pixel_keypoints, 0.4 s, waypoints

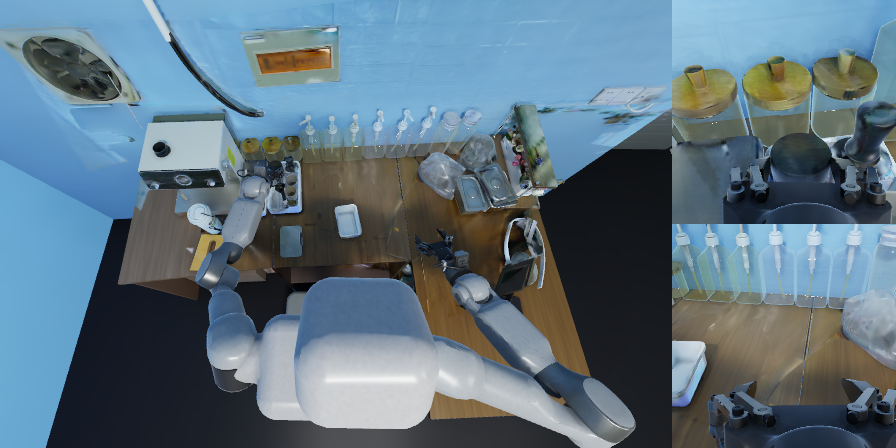R 341 32 1124, -20 -54 82, 97 -23 9, 89. L -282 -262 1380, 6 -49 87, 100 7 -3, 64. Camera 1276, 0 -35 -94

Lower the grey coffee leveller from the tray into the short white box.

L432428498443416498435415498
